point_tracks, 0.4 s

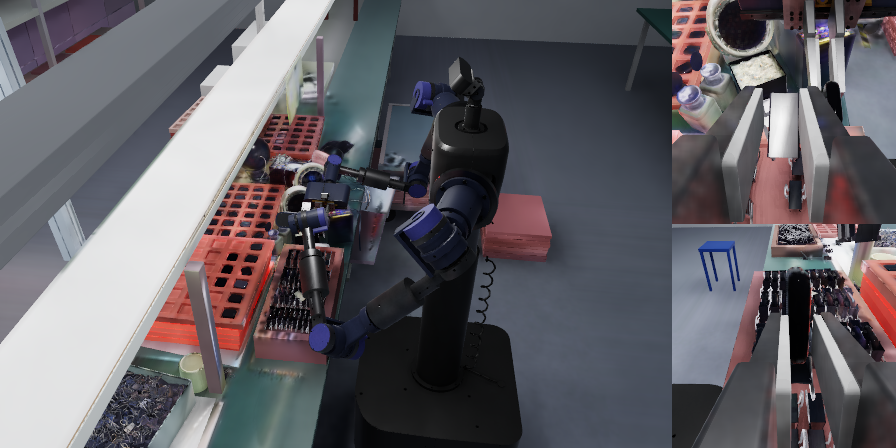R -50 -7 2062, -14 76 -64, -99 -8 12, 10. L -91 -16 1974, 9 -6 99, 99 10 -8, 15. Camera 1277, 0 -83 -56
0: (326.8, 197.0, 2.139)
1: (325.9, 222.4, 2.061)
2: (317.4, 221.6, 2.064)
10: (303.6, 221.0, 1.855)
11: (314.0, 219.6, 1.973)
12: (303.6, 218.5, 1.976)

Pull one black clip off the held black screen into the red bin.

0: (326.9, 196.9, 2.140)
1: (324.5, 221.7, 2.060)
2: (319.1, 222.3, 2.066)
10: (297.1, 250.5, 1.912)
11: (306.5, 247.6, 2.030)
12: (300.8, 247.1, 2.032)
